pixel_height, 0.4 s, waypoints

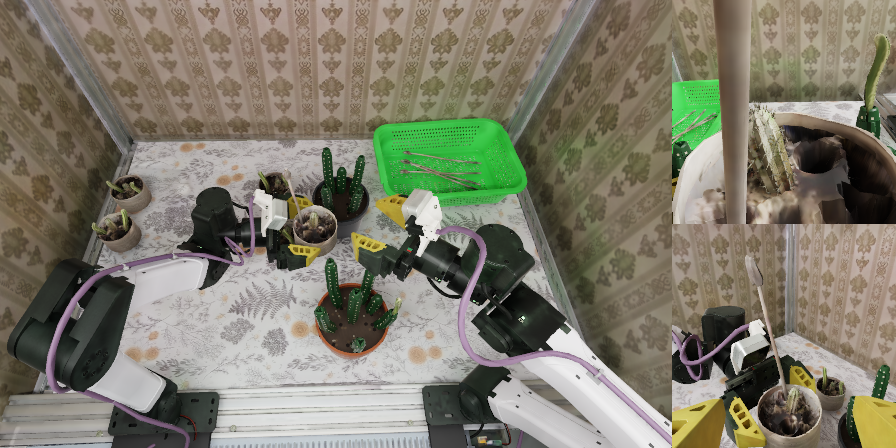R 61 482 310, -82 3 58, 58 -1 82, 65. L -33 617 377, 100 4 8, 8 2 -100, 83. Camera 840, 1 84 54, 100 -2 0

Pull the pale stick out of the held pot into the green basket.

R332198378521504510482 L314231219498499501489
